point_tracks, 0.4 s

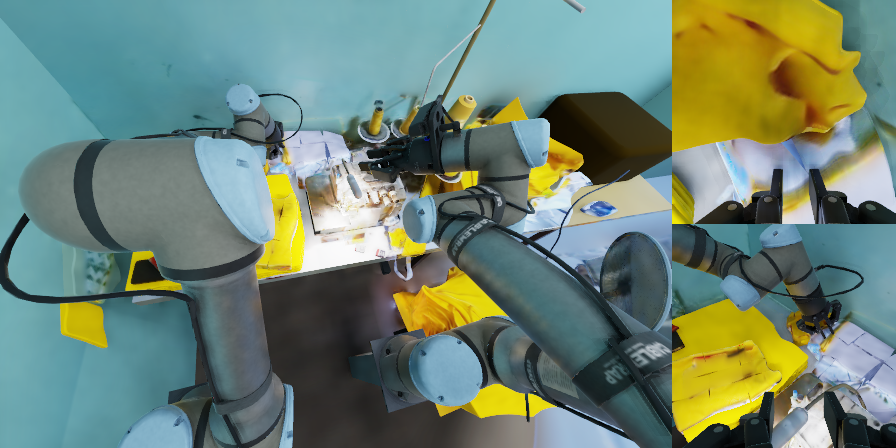R 76 -151 574, -78 -9 62, 47 -75 48, 42. L -206 -275 890, 6 7 100, 26 -96 5, 23. Camera 740, 10 -49 -86
0: (417.8, 156.4, 0.500)
1: (362.3, 168.7, 0.560)
2: (372.9, 152.4, 0.589)
10: (269.2, 135.1, 0.770)
11: (281.7, 143.7, 0.891)
12: (278.5, 154.8, 0.889)

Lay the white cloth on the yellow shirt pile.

0: (417.7, 156.4, 0.500)
1: (362.3, 168.6, 0.560)
2: (372.8, 152.4, 0.589)
10: (269.8, 136.3, 0.776)
11: (282.2, 144.6, 0.897)
12: (279.0, 155.9, 0.895)
